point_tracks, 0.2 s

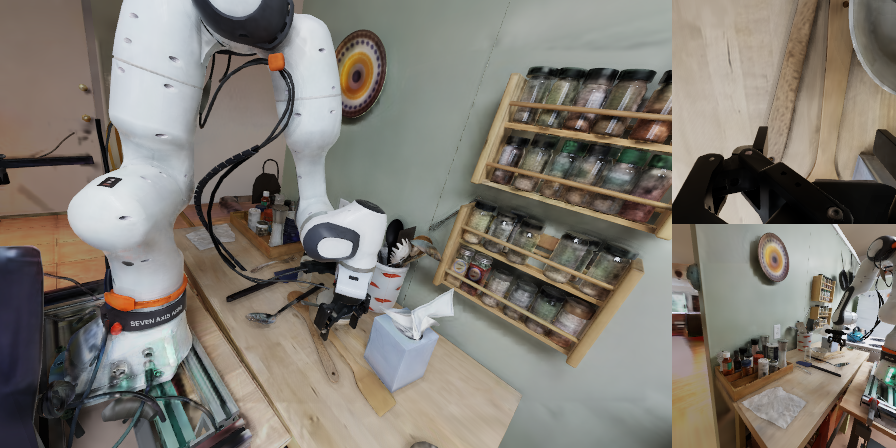R 6 274 690, -20 91 37, 79 -7 61, 87. Camera 568, 20 -91 -37
0: (348.4, 293.8, 0.645)
1: (320.7, 339.5, 0.657)
2: (354.1, 326.1, 0.722)

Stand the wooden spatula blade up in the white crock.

0: (349.7, 296.3, 0.647)
1: (328.7, 338.9, 0.672)
2: (349.7, 330.2, 0.713)
